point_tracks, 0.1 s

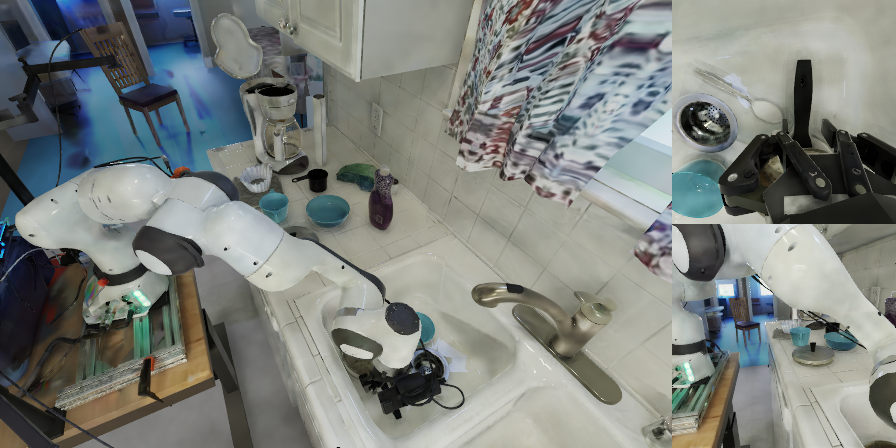R 124 429 849, -1 73 68, -94 23 -25, 46. Camera 739, 0 -73 -68
0: (388.1, 366.7, 0.767)
1: (393.9, 381.5, 0.857)
2: (371.4, 390.3, 0.841)

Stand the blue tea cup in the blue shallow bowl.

0: (389.2, 363.9, 0.757)
1: (395.2, 379.2, 0.847)
2: (372.4, 387.9, 0.831)
